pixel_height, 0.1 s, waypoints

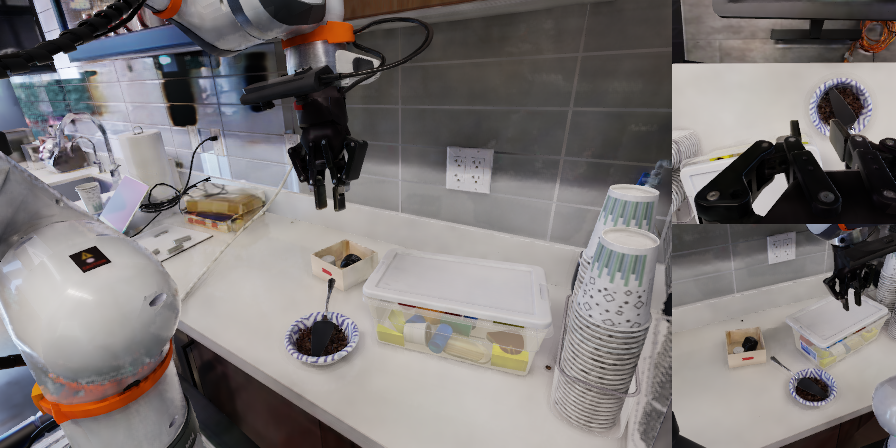R -23 194 533, 2 98 -22, -80 15 59, 32. Camera 540, -3 40 92, 100 7 0

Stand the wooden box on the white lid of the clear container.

R332222305498499501499
